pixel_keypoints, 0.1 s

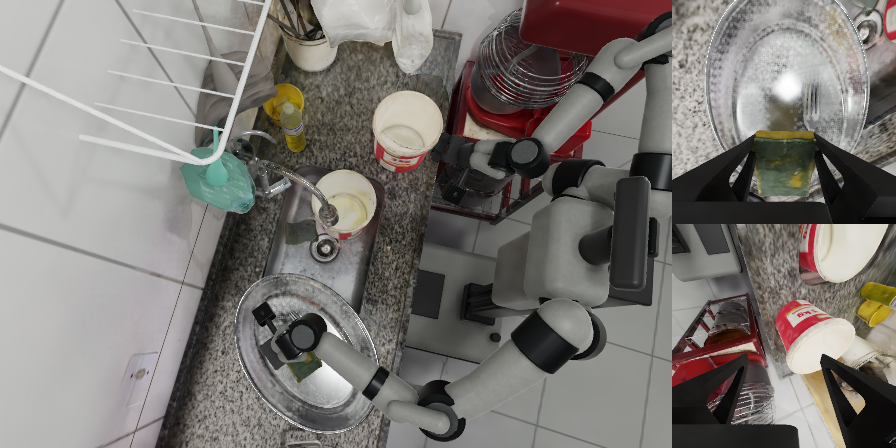R 275 -156 1035, -21 -7 97, -90 -38 -22, 89. L -116 292 1062, -2 16 99, 80 -58 11, 64. Camera 1197, -1 -25 -97

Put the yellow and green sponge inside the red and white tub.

R639398500632419501593390499 L460670491477644491451669496
